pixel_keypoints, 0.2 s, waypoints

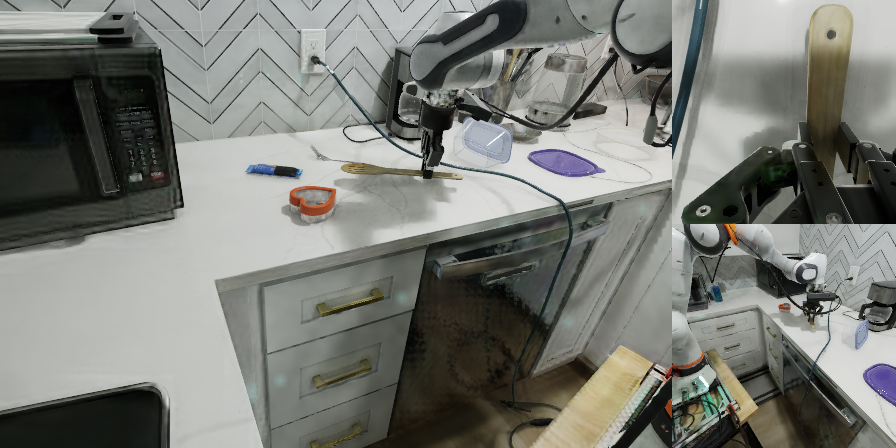R 222 -129 1017, -6 84 53, -1 54 -84, 25. Camera 466, 5 -84 -53

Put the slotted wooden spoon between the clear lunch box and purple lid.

R604330478595402468596406488
